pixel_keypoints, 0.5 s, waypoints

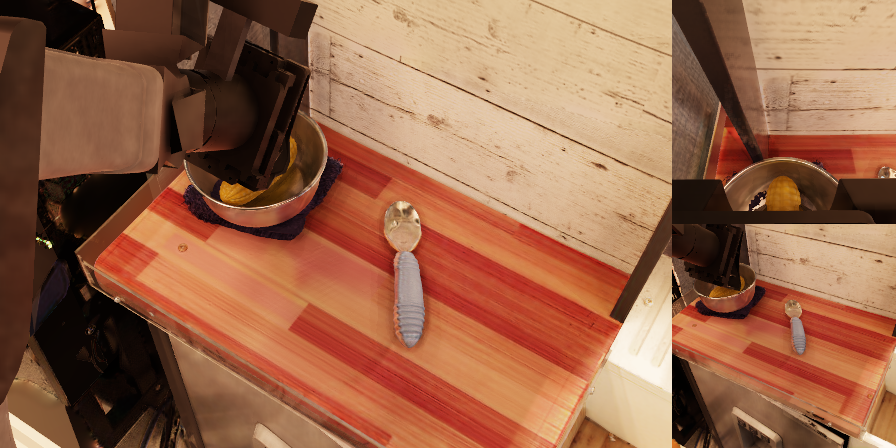R -60 -55 738, 42 -12 90, 83 44 -33, 24. Camera 608, 0 -58 -81

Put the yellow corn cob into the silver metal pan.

R343386471398353479459400470
